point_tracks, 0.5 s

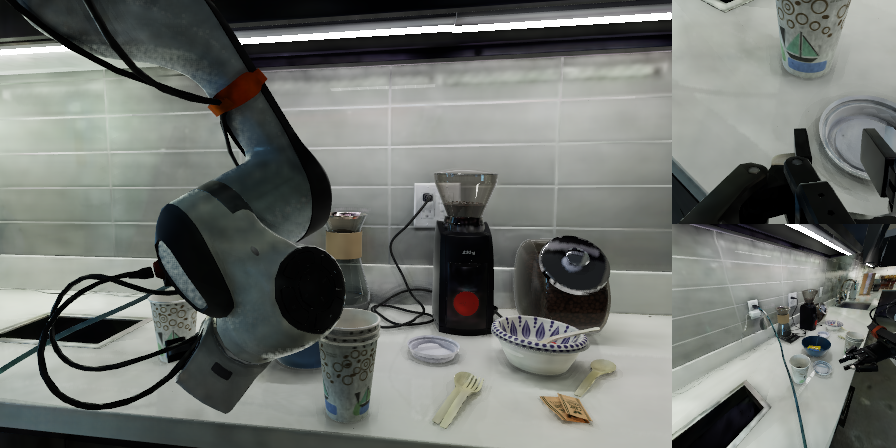R -187 179 608, -49 37 79, 83 -8 56, 32. Camera 319, -1 -100 -10
0: (231.1, 334.2, 0.513)
1: (187.7, 352.5, 0.593)
2: (223.8, 343.8, 0.622)

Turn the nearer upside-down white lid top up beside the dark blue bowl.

0: (226.8, 343.4, 0.522)
1: (188.1, 356.5, 0.607)
2: (223.7, 349.2, 0.633)
